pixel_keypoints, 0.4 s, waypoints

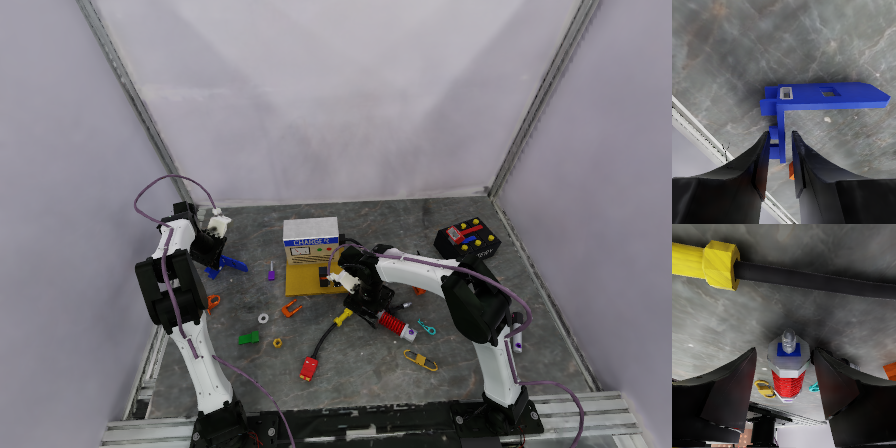R 120 265 914, 0 66 75, 57 -61 54, 60. L -393 129 1015, 14 38 92, 92 30 -26, 24. Camera 893, -2 -66 -76

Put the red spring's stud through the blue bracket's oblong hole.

R546604498534649501547621495 L359542501384562502375557499
